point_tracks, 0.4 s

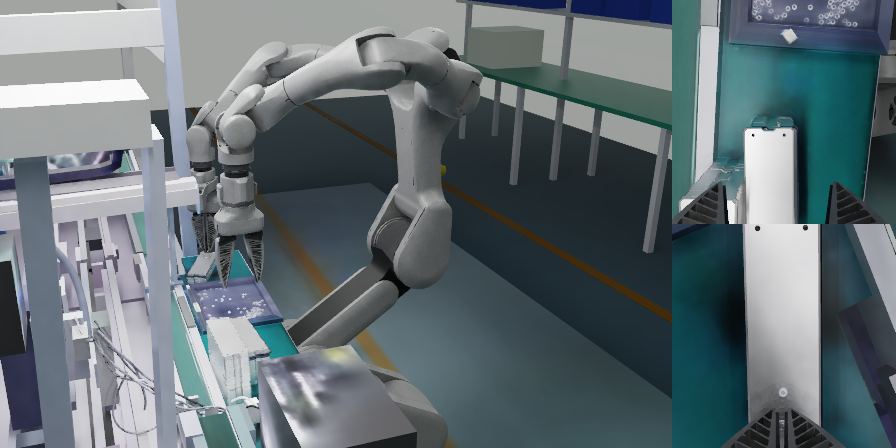R -376 69 2195, 0 94 35, -100 -2 6, 4. L -210 120 1656, -1 94 34, 92 -13 38, 65. Base. Camera 870, 0 -94 -34
0: (205.0, 208.9, 2.154)
1: (211.5, 247.8, 2.194)
2: (203.5, 247.6, 2.196)
10: (238.6, 227.2, 1.616)
11: (259.1, 275.3, 1.672)
12: (222.0, 281.4, 1.640)
base: (0.000, 0.000, 0.000)

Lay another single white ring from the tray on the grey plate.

0: (205.1, 211.6, 2.158)
1: (211.5, 250.3, 2.199)
2: (204.1, 250.1, 2.200)
10: (238.6, 227.1, 1.616)
11: (259.3, 275.2, 1.672)
12: (221.7, 281.4, 1.640)
